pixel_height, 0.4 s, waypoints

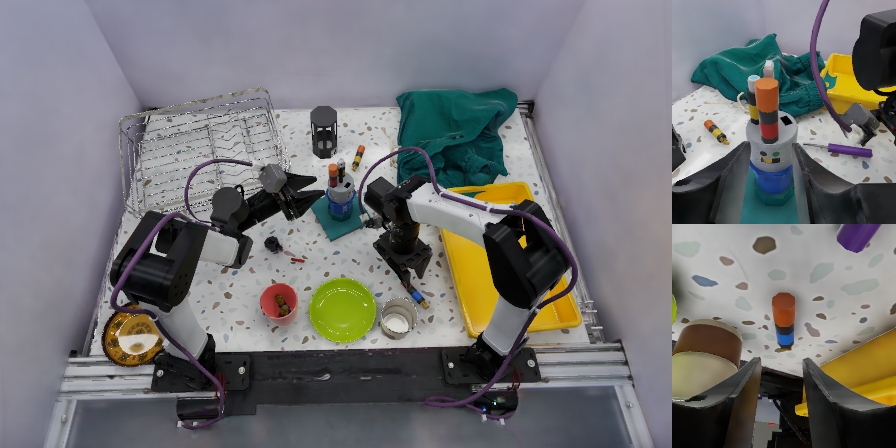R 163 902 366, 5 99 -14, 81 4 59, 34. L -48 779 532, 86 -13 49, 50 1 -87, 31. Camera 961, 0 87 49, 100 0 0

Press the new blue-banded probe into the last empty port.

R415283060493499488499 L315186181500500500501
